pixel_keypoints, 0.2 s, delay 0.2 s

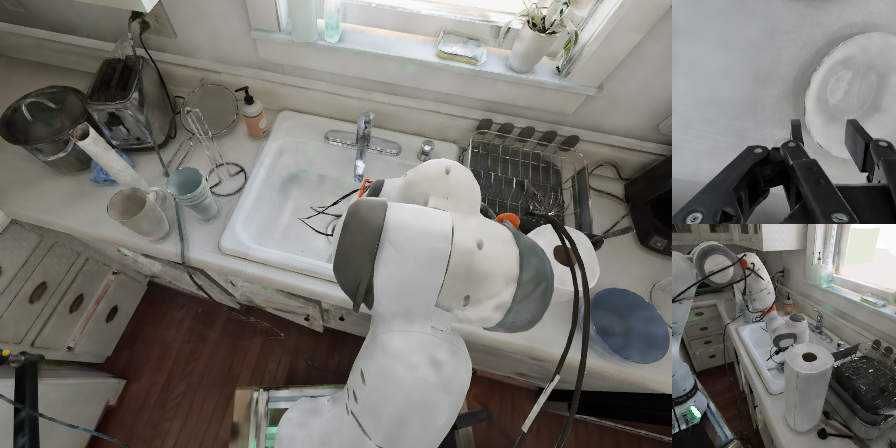R 189 -11 998, -1 25 97, -11 -96 25, 34. Camera 809, 1 -45 -89

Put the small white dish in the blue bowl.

R566480510559512506555484510
